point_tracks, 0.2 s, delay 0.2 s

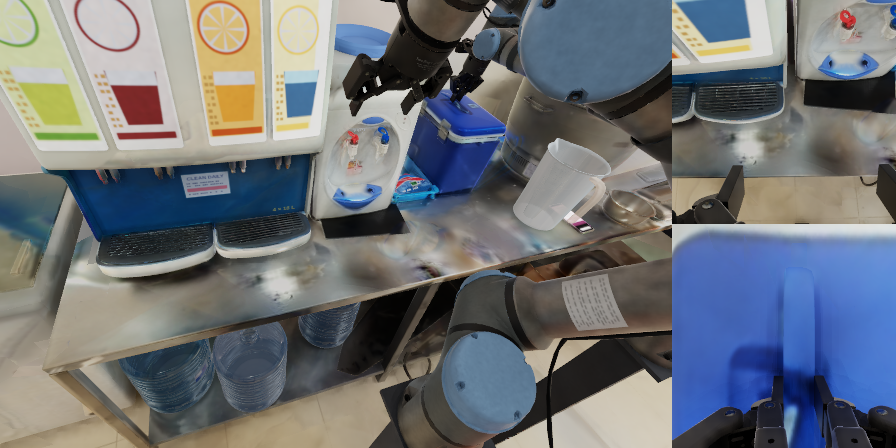R 449 -469 1215, -19 54 82, 94 -15 32, 22. L 69 -184 530, -27 30 92, 94 -13 32, 87. Camera 765, 12 -71 -69
0: (473.4, 68.5, 1.117)
1: (451.4, 98.6, 1.209)
2: (460.7, 98.3, 1.222)
10: (414.2, 53.8, 0.420)
11: (406.7, 110.2, 0.547)
12: (347.8, 111.7, 0.513)

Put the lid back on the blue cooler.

0: (471.9, 72.4, 1.126)
1: (452.6, 101.8, 1.221)
2: (457.0, 101.6, 1.227)
10: (414.2, 53.7, 0.420)
11: (406.9, 110.2, 0.548)
12: (347.6, 111.7, 0.513)
